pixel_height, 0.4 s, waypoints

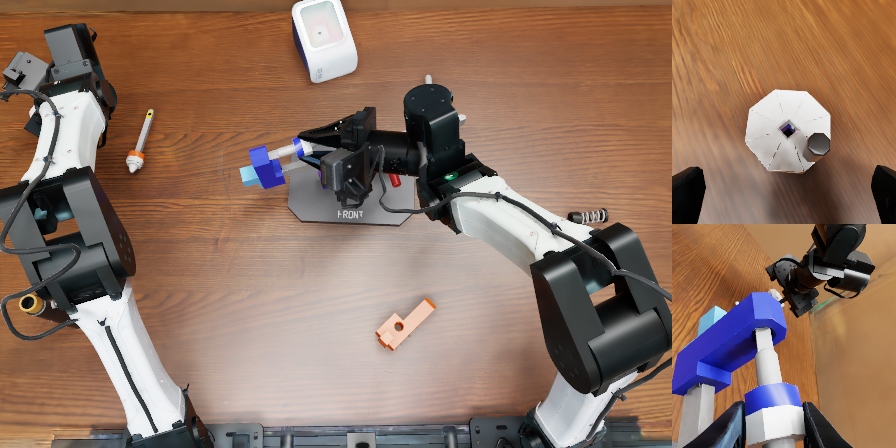R -39 719 351, -95 24 22, -6 -79 61, 28. L -460 832 470, -66 70 28, 39 1 92, 84. Camera 896, 0 95 31, 100 0 0

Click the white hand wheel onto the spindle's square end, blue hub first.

R302148175500500500472 L057110064500500500501
